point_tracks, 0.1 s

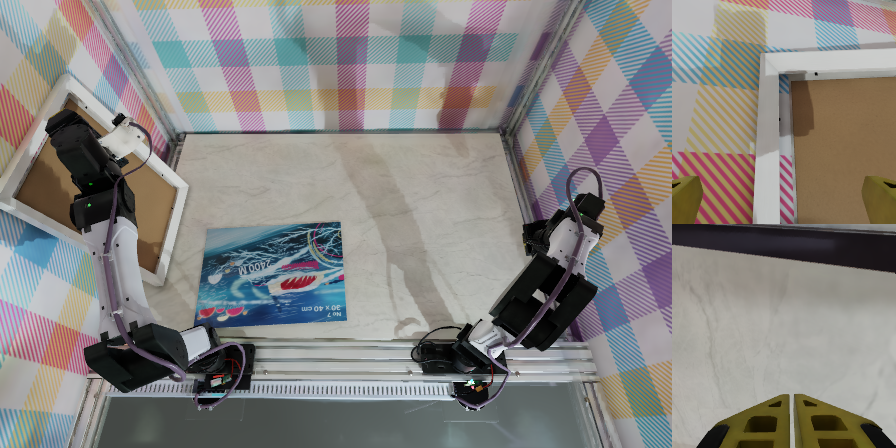R 491 53 940, 8 14 99, 11 98 -15, 0. L -499 -176 732, -58 -60 54, 25 50 83, 82. Camera 960, -3 -50 -86
0: (551.8, 240.0, 0.822)
1: (527.4, 240.9, 0.942)
2: (528.8, 248.7, 0.939)
10: (99.3, 166.7, 0.667)
11: (104.9, 152.3, 0.774)
12: (63.2, 116.3, 0.690)

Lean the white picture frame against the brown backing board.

0: (551.7, 240.0, 0.822)
1: (527.3, 241.0, 0.942)
2: (528.8, 248.7, 0.939)
10: (108.2, 172.2, 0.665)
11: (110.4, 158.5, 0.772)
12: (69.2, 123.0, 0.687)
